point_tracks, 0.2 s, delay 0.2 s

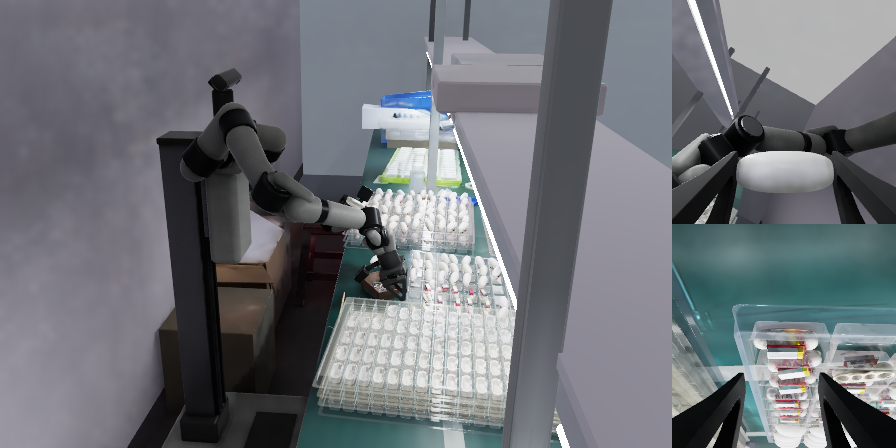R 186 194 1757, 37 89 25, 17 -33 93, 46. L 59 -62 1899, 11 -36 -92, -85 -51 10, 58. Camera 859, 0 -94 -34
0: (387.5, 255.6, 1.727)
1: (401.8, 298.7, 1.726)
2: (403.4, 288.5, 1.787)
10: (350.3, 218.4, 2.010)
11: (344.6, 197.0, 1.903)
12: (366.7, 210.2, 1.895)

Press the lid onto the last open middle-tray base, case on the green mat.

0: (389.2, 258.1, 1.729)
1: (403.9, 301.0, 1.728)
2: (405.3, 290.6, 1.790)
10: (351.3, 217.8, 2.011)
11: (345.3, 197.4, 1.904)
12: (366.6, 208.8, 1.896)
